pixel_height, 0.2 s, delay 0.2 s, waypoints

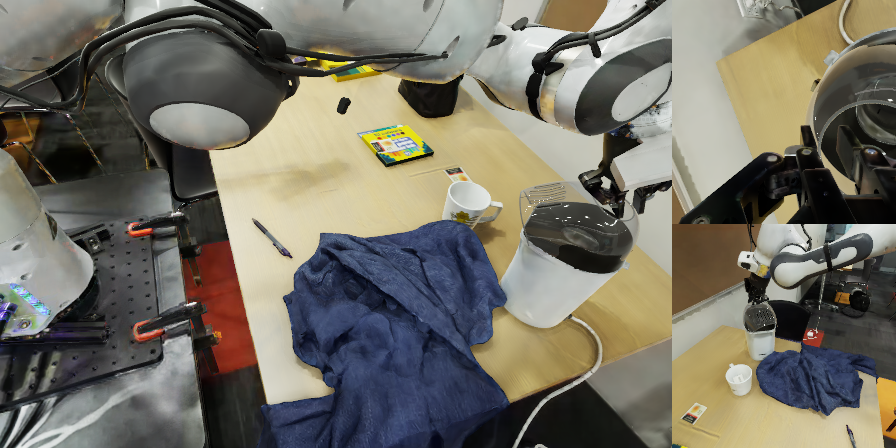R 488 383 432, 48 88 -3, -88 48 3, 23. Camera 649, 6 73 68, 100 -9 0

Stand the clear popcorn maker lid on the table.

R631210259501497498499
